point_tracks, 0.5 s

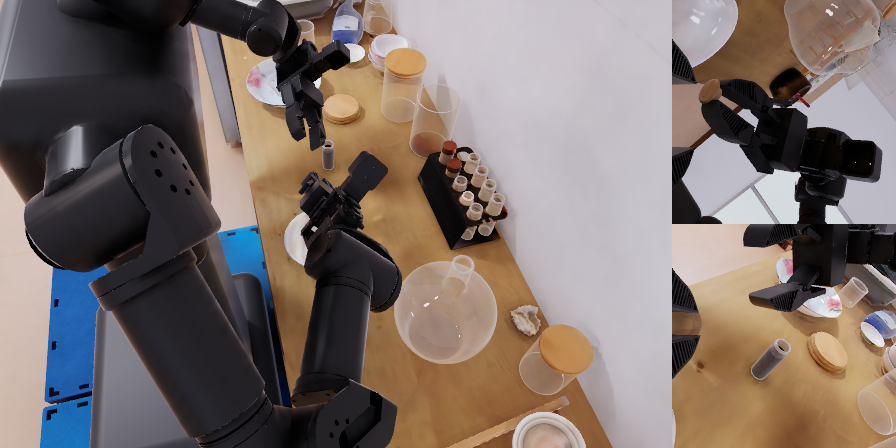R -36 -80 992, -16 -42 89, 76 52 38, 15. L -56 -168 1026, 13 86 -49, -61 -32 -72, 43. Camera 935, 0 -58 -82
0: (326.6, 206.4, 0.885)
1: (310.5, 177.8, 0.986)
2: (324.5, 187.8, 0.999)
10: (302.5, 96.7, 1.085)
11: (297.7, 133.7, 1.003)
12: (318.0, 147.4, 1.049)

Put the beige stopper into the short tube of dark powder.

0: (325.1, 211.3, 0.897)
1: (312.3, 167.6, 0.978)
2: (322.9, 175.4, 0.993)
10: (308.7, 98.5, 1.090)
11: (302.3, 130.5, 1.000)
12: (323.0, 146.1, 1.041)
